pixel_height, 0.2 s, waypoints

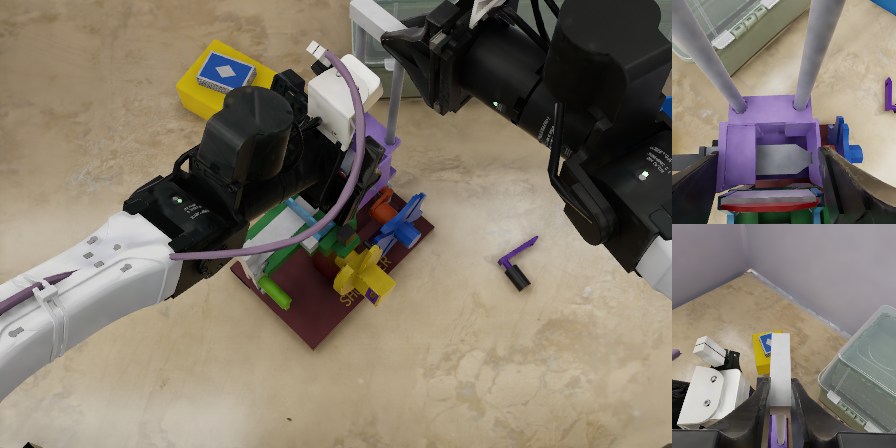R 46 496 375, -70 12 70, 70 0 71, 16. L 1 678 360, 62 45 64, 72 0 -70, 78. Camera 849, -1 93 38, 100 1 0

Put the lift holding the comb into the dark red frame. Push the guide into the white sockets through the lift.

R399035347499500500484 L346149172500500500459
